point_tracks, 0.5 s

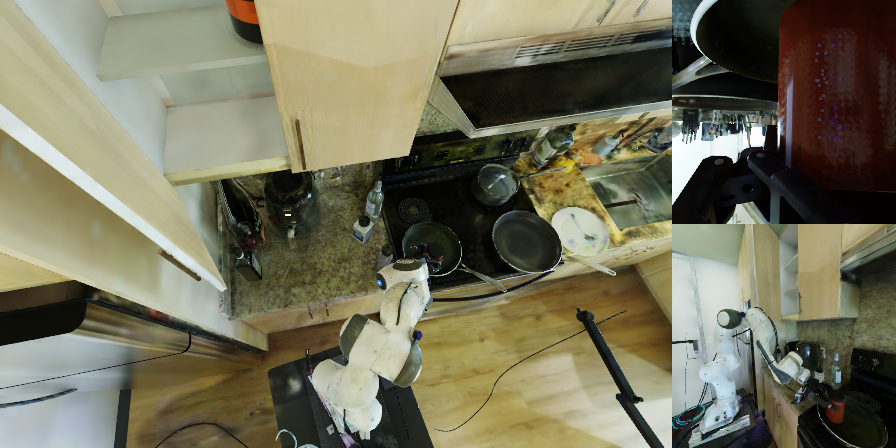R 435 126 1360, 78 -26 58, -53 -76 38, 73. Camera 1446, 0 -44 -90
0: (418.6, 261.7, 1.291)
1: (442.7, 261.3, 1.342)
2: (428.8, 244.5, 1.378)

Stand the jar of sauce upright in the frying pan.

0: (418.5, 258.6, 1.324)
1: (439.7, 253.6, 1.379)
2: (431.8, 244.4, 1.399)
